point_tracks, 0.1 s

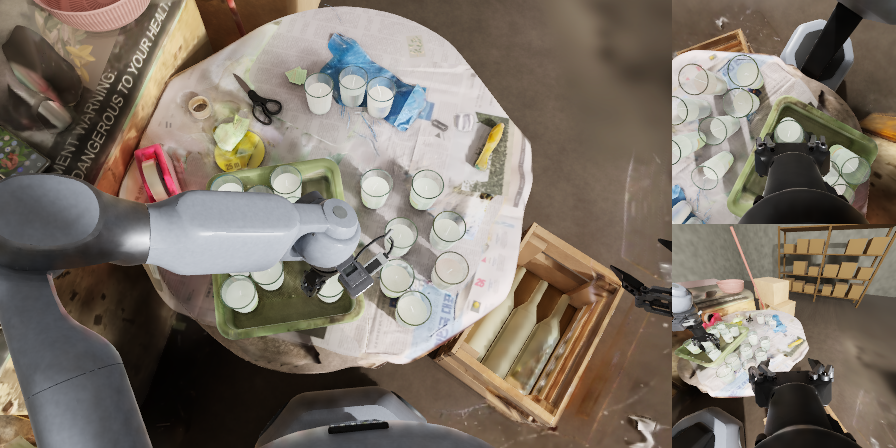R 460 47 749, -35 -49 80, 89 -44 12, 90. L -13 115 977, 0 36 93, -79 57 -22, 70. Camera 1038, 0 -35 -94
0: (712.9, 302.8, 0.653)
1: (607.5, 270.7, 0.742)
2: (666.2, 238.6, 0.755)
10: (328.9, 264.8, 0.865)
11: (311.5, 295.2, 0.967)
12: (347.2, 268.3, 0.987)

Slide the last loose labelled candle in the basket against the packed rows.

10: (317.4, 267.9, 0.857)
11: (304.8, 295.5, 0.961)
12: (334.0, 273.5, 0.977)
